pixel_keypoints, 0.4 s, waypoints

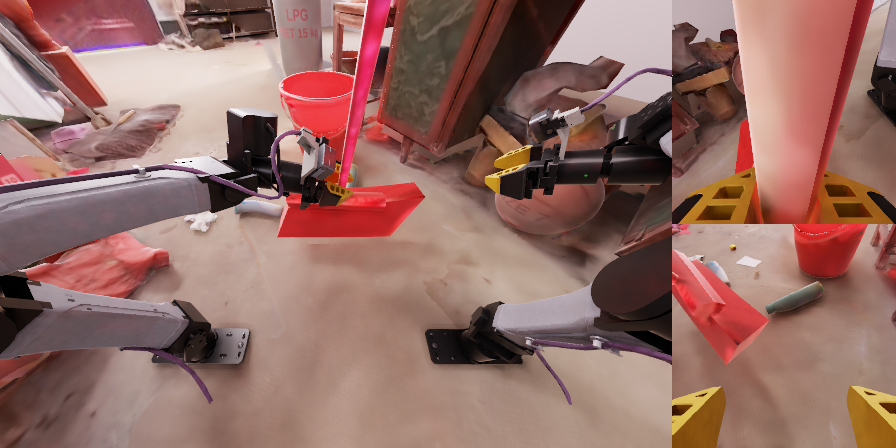R 333 -110 421, -68 -14 72, 64 -58 50, 70. L 22 -76 402, 98 11 19, -5 95 -31, 23. Camera 549, 1 -63 -78

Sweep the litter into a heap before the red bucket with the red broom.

R750415500654437496665406503 L445418441511439447511424427
